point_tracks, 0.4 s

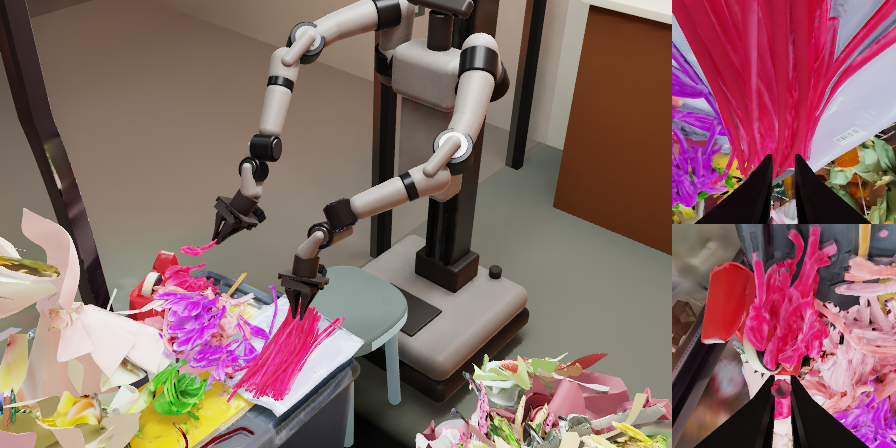R -285 36 1926, -59 79 20, 70 61 -36, 9. L -84 203 1783, -15 98 13, 95 18 -27, 14. Camera 1277, 0 -83 -56
0: (245.9, 199.6, 1.903)
1: (213.9, 235.2, 1.932)
2: (221.8, 242.7, 1.921)
10: (306.2, 262.3, 1.768)
11: (305.4, 316.2, 1.779)
12: (291.3, 313.0, 1.788)

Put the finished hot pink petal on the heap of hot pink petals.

0: (242.9, 202.2, 1.901)
1: (212.2, 239.2, 1.927)
2: (217.6, 244.3, 1.920)
10: (305.9, 265.9, 1.772)
11: (305.0, 319.6, 1.783)
12: (290.7, 316.3, 1.792)
